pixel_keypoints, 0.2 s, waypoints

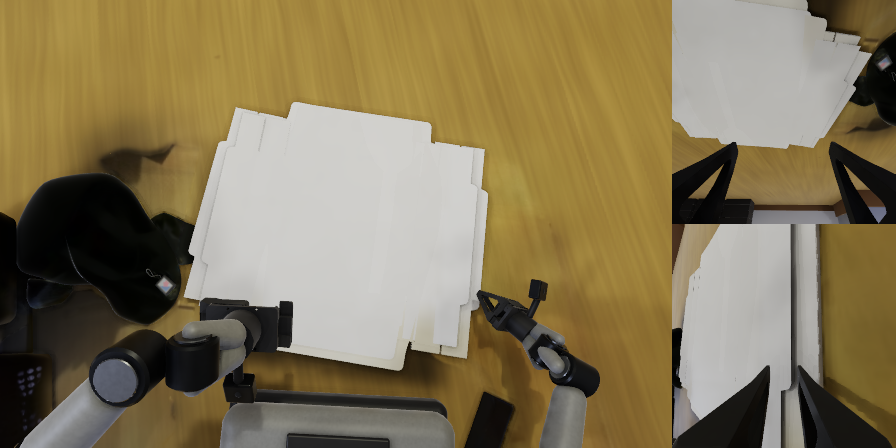R 365 177 891, -46 -48 74, 74 25 62, 26. L -133 143 604, 2 -8 100, -100 -4 1, 89. Camera 970, 0 -20 -98

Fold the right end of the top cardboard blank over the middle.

R688658502641605499651610505 L400669504
